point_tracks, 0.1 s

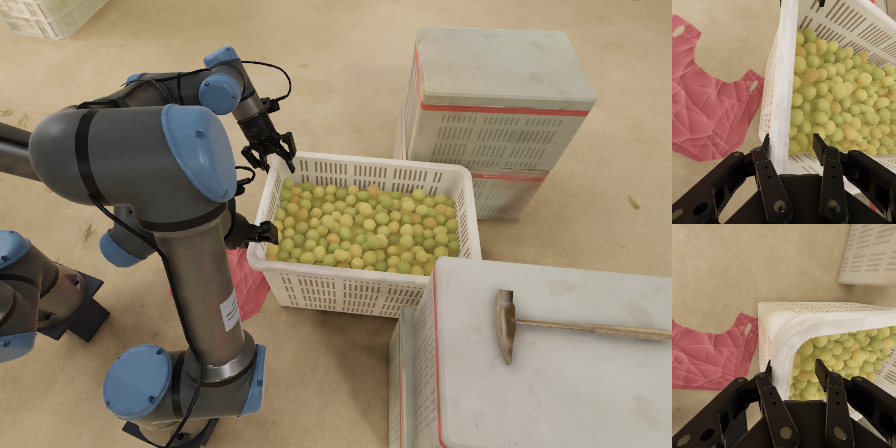R -142 -136 1059, 37 74 56, 92 -22 -32, 57. L -166 43 929, 37 25 89, 92 -22 -32, 57. Camera 1073, 0 -57 -82
0: (260.3, 132.4, 0.992)
1: (269.2, 175.9, 1.071)
2: (294.9, 168.3, 1.047)
10: (232.6, 230.6, 0.822)
11: (278.4, 239.3, 0.917)
12: (249.6, 246.2, 0.941)

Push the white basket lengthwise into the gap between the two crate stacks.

0: (263.8, 131.6, 0.986)
1: (272.9, 175.3, 1.066)
2: (298.6, 167.6, 1.041)
10: (234.4, 229.9, 0.817)
11: (280.7, 238.6, 0.911)
12: (252.2, 245.7, 0.936)
